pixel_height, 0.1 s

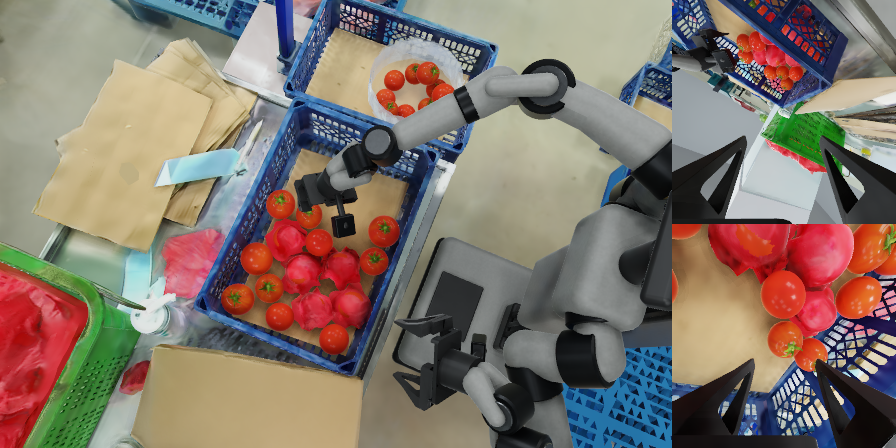R -43 1113 334, -32 94 -11, -90 -34 -29, 75. L 104 897 21, -72 63 30, -1 43 -90, 89. Camera 1448, 0 97 25, 100 0 0

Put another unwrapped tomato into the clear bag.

R314206320500500501501
